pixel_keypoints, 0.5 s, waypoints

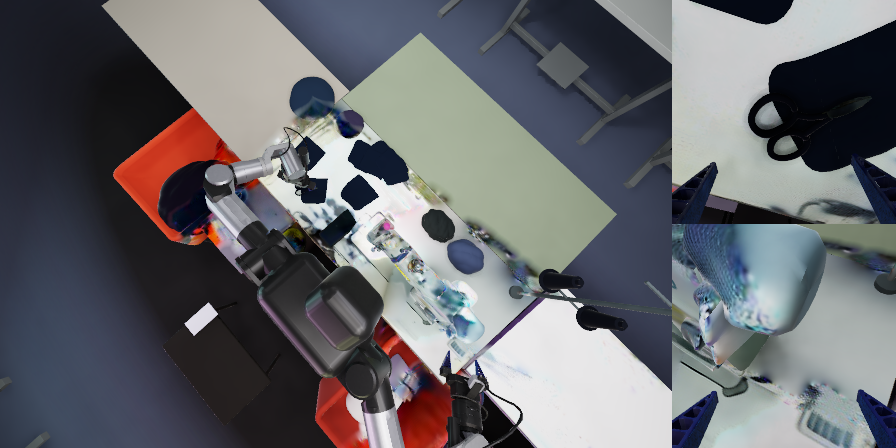R 472 498 1077, 26 -68 68, 95 32 -4, 103. L -170 -175 1318, 0 15 99, 94 34 -6, 103. Camera 1334, 0 -15 -99

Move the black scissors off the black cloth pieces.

L459430506476438510450447502
